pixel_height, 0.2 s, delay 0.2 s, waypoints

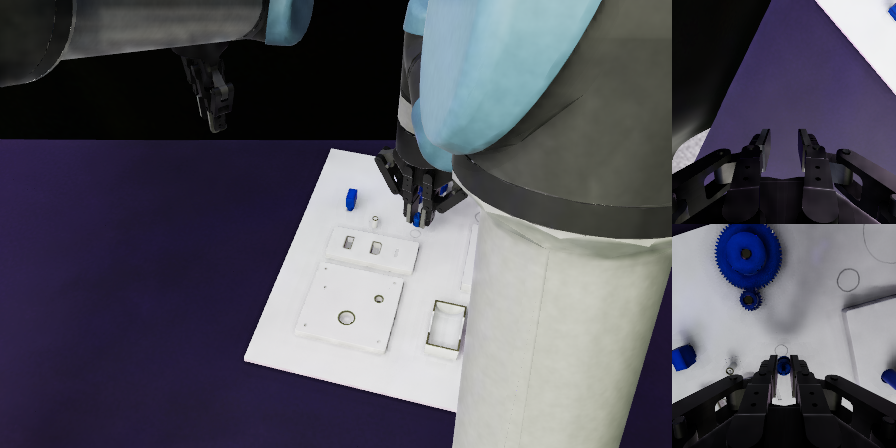R 108 658 620, 0 100 0, 86 0 -52, 12. L -167 585 734, 0 100 0, 49 0 -87, 26. Camera 713, 0 74 67, 100 0 0

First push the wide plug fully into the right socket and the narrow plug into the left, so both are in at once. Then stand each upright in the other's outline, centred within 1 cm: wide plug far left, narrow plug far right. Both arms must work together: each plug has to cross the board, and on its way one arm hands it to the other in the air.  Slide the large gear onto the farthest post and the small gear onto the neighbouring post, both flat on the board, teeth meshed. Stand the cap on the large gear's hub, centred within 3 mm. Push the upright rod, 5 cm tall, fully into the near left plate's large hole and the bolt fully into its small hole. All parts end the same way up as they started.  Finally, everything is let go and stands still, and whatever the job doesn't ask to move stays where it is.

R420203069500501500489 L212112128500500500501
